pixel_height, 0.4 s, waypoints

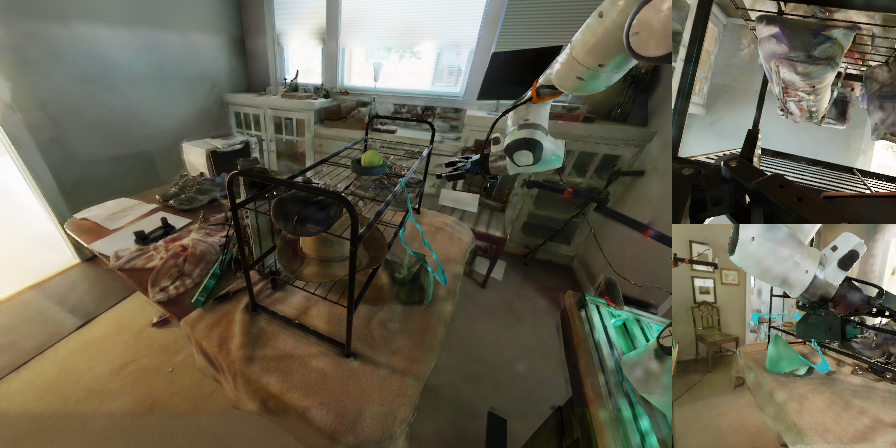R 392 327 929, -70 38 61, -58 20 -79, 89. Camera 591, 1 52 85, 100 -2 0

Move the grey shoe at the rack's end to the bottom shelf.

R448168278501498502499
